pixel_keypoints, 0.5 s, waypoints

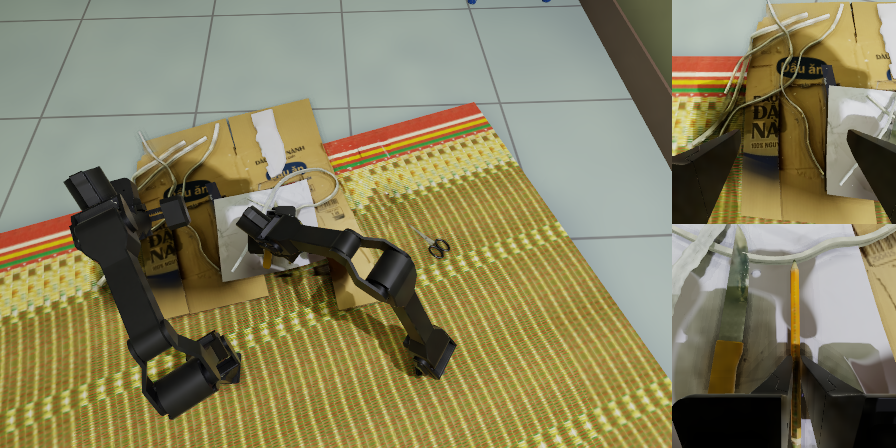R -120 42 1008, -1 0 100, 100 0 1, 4. L -392 -8 799, -19 -11 98, 94 -30 15, 86. Camera 928, 0 -46 -89

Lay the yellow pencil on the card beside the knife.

R449529499447524499463524500 L294504500340482501286507499
